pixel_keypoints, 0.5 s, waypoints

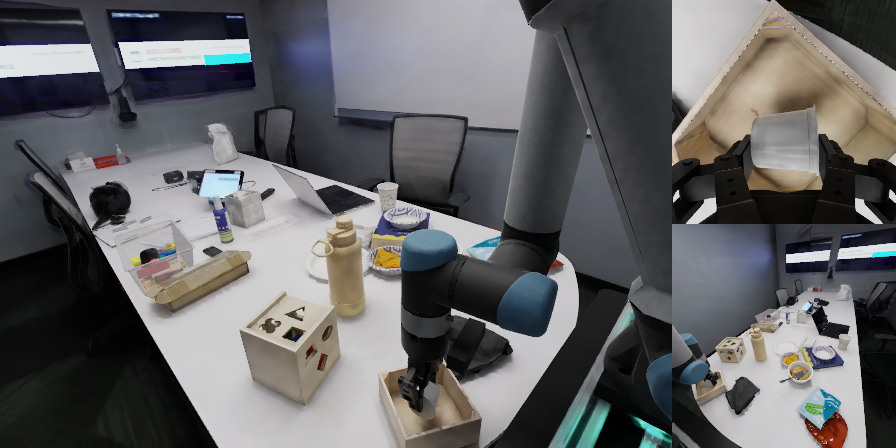R 153 293 592, 8 91 42, -62 37 -69, 43. Camera 589, -9 -90 -42

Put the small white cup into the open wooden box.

R588685516593746506580776523
